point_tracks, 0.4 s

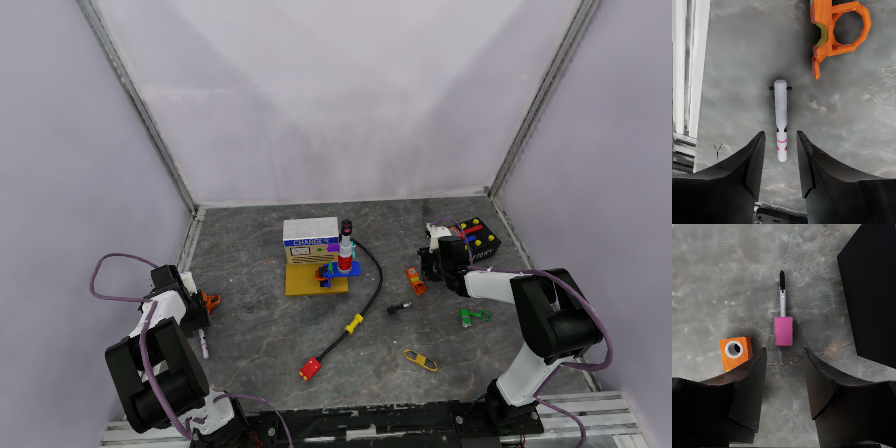R 297 141 1005, -9 -12 99, 99 -14 8, 38. L -386 292 876, -17 41 89, 90 -31 31, 34. Camera 893, -2 -66 -76
0: (445.5, 279.5, 0.886)
1: (420.3, 269.7, 1.003)
2: (437.8, 266.9, 1.007)
10: (186.5, 323.1, 0.769)
11: (207.7, 324.8, 0.885)
12: (187.4, 332.8, 0.868)

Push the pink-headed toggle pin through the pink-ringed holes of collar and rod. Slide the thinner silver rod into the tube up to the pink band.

0: (443.6, 277.1, 0.896)
1: (418.6, 268.7, 1.013)
2: (436.1, 265.5, 1.017)
10: (195.2, 320.7, 0.784)
11: (209.7, 324.6, 0.898)
12: (189.6, 331.3, 0.876)
